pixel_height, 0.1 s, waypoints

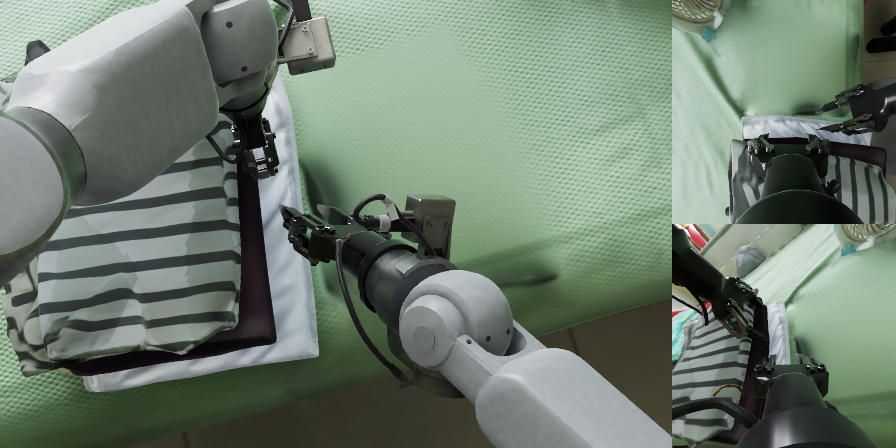R -35 1124 394, -48 66 58, 86 48 17, 46. L -85 1081 467, 4 99 13, 24 12 -96, 88. Camera 1168, 0 95 32, 100 0 0

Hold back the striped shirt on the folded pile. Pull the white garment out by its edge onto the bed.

R298207038501499500499 L259137075501499500500
